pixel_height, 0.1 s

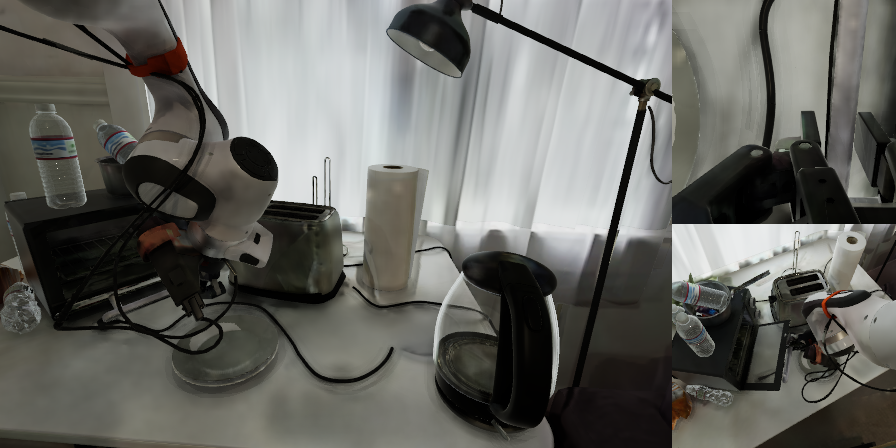R -270 325 569, -50 76 41, -59 -64 49, 25. Camera 403, 1 33 95, 100 -2 0

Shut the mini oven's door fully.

R168253142484501481499
